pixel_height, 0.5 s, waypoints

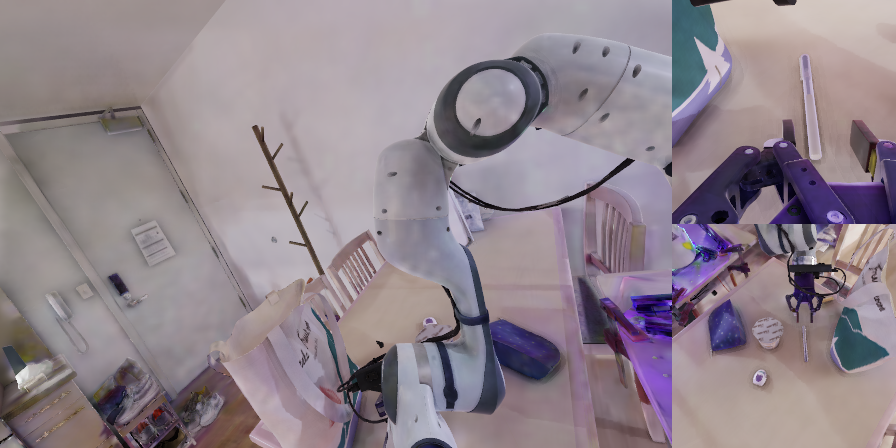R -66 571 576, -9 47 88, 99 -1 11, 46. Camera 613, -9 23 97, 92 39 0

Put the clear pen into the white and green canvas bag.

R403390015498501501501
